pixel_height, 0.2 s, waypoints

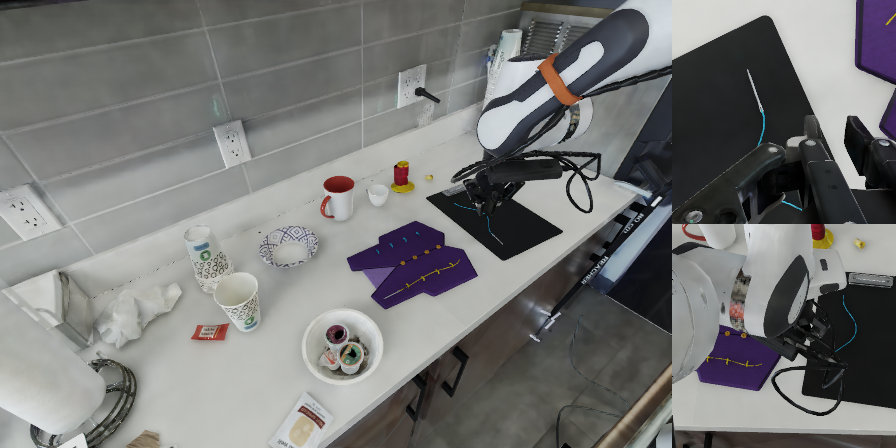R 336 515 626, 3 100 0, -100 3 -1, 22. Camera 631, -4 65 76, 100 6 0

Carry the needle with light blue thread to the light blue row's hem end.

R495204115499481503499
